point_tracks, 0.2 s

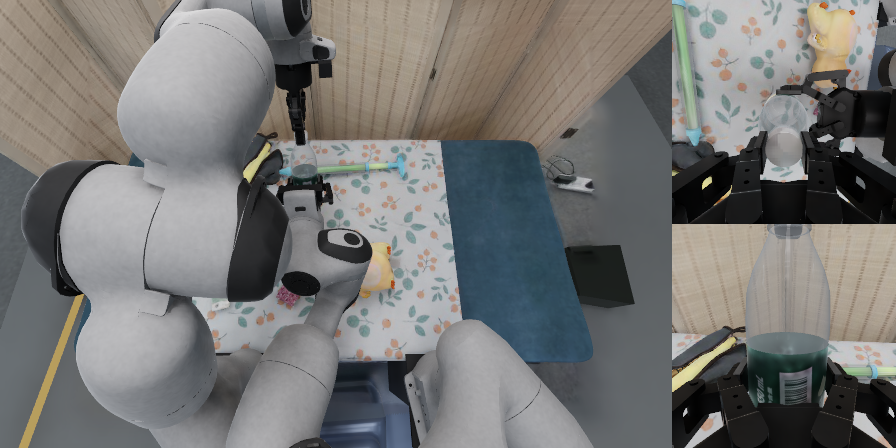R -79 -112 786, -5 -67 74, 100 -6 1, 59. L -82 -208 702, 4 74 67, 5 67 -74, 29. Camera 873, -1 -39 -92
0: (304.3, 210.4, 0.697)
1: (290.2, 181.6, 0.786)
2: (320.8, 179.8, 0.787)
10: (293.7, 78.3, 0.621)
11: (300.1, 138.5, 0.684)
12: (300.8, 129.0, 0.720)

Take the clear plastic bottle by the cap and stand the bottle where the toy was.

0: (304.4, 210.6, 0.697)
1: (285.2, 182.0, 0.785)
2: (325.9, 179.6, 0.786)
10: (293.6, 78.3, 0.622)
11: (300.3, 135.7, 0.694)
12: (300.6, 131.8, 0.709)
